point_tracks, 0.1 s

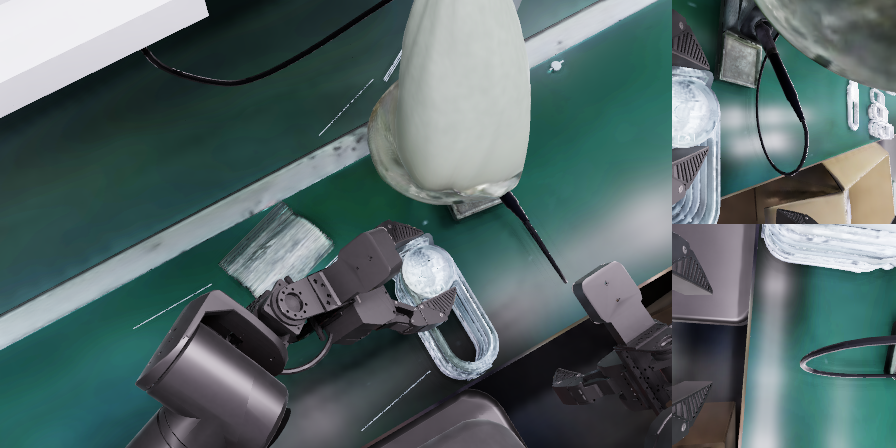R 310 163 995, -9 10 99, 83 -54 13, 82. L 110 49 963, 66 -21 73, 49 85 -20, 71. Camera 1051, 0 -28 -96
0: (637.2, 365.3, 0.876)
1: (558.6, 382.2, 0.988)
2: (625.1, 335.1, 1.002)
10: (365.4, 293.0, 0.876)
11: (449.9, 299.5, 0.954)
12: (410.3, 232.3, 0.972)

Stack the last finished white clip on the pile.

0: (637.1, 365.3, 0.876)
1: (558.5, 382.2, 0.988)
2: (625.0, 335.2, 1.002)
10: (365.4, 293.2, 0.876)
11: (447.6, 295.4, 0.955)
12: (412.9, 236.5, 0.971)
